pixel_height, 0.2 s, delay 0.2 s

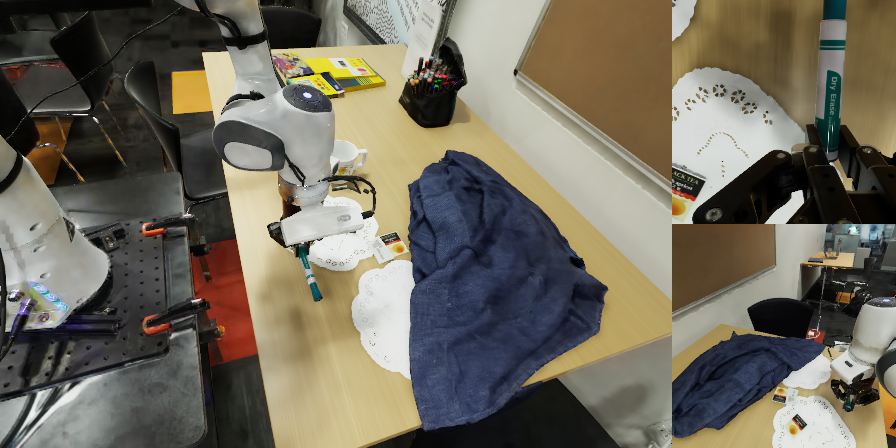R -22 596 473, -1 100 1, -94 -1 -35, 18. Camera 654, 6 73 68, 100 -8 0

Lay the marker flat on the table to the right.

R301262032494500497482
